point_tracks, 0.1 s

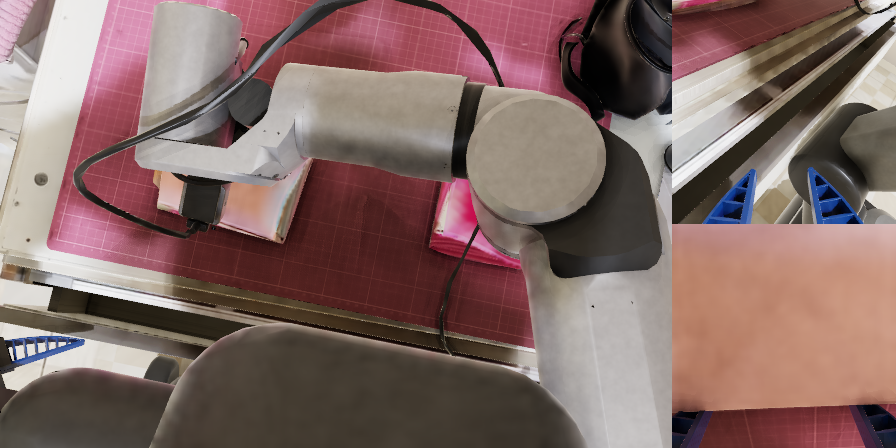R -106 -110 844, 1 -2 100, -97 -26 0, 85. L -284 151 821, 85 -24 46, 44 81 -38, 33. Camera 840, 4 -13 -99
0: (225.5, 112.5, 0.724)
1: (286.8, 137.9, 0.844)
2: (196.9, 114.0, 0.844)
10: (-41.4, 400.3, 0.766)
11: (84.9, 383.4, 0.811)
12: (70.0, 340.6, 0.832)

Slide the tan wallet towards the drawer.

0: (217.8, 138.0, 0.721)
1: (277.9, 164.6, 0.842)
2: (186.6, 146.8, 0.840)
10: (-23.4, 405.2, 0.773)
11: (99.3, 378.0, 0.804)
12: (84.3, 340.9, 0.832)
